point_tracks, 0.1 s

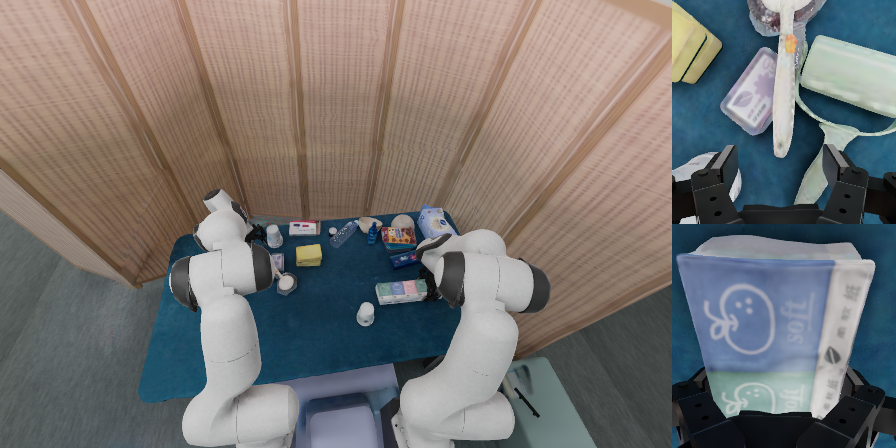R 365 284 1233, -34 62 71, 13 78 -62, 80. L -337 105 1241, 30 64 71, -71 65 -28, 62. Camera 1148, 3 -63 -78
0: (437.5, 276.4, 1.148)
1: (417.4, 279.7, 1.264)
2: (424.8, 301.1, 1.203)
10: (243.2, 231.1, 1.156)
11: (250.4, 254.8, 1.229)
12: (265.3, 242.1, 1.252)

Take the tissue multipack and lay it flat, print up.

0: (437.7, 276.1, 1.146)
1: (417.5, 279.0, 1.263)
2: (425.2, 301.4, 1.199)
10: (247.3, 235.3, 1.182)
11: (256.0, 256.5, 1.258)
12: (266.4, 247.8, 1.275)
